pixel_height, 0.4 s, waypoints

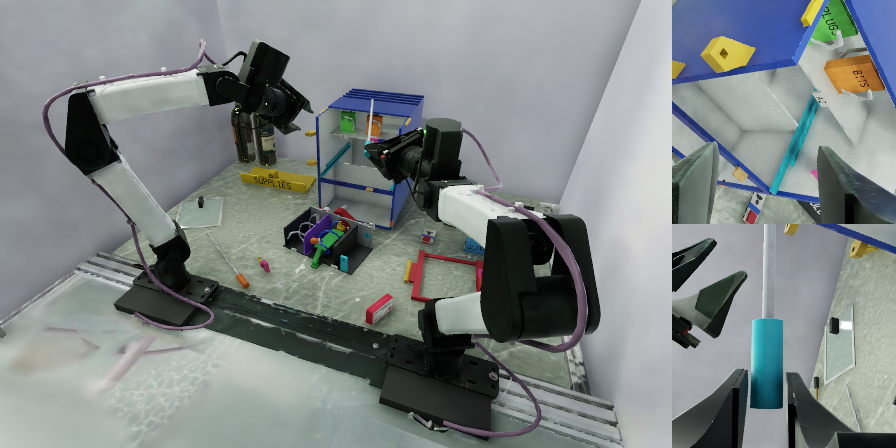R 81 321 729, -38 1 93, 34 93 13, 15. L -87 295 873, 26 38 89, 62 -77 15, 46. Camera 627, 0 58 82, 100 0 0

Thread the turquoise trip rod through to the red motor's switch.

R357157307490483517485 L311134311484517502501
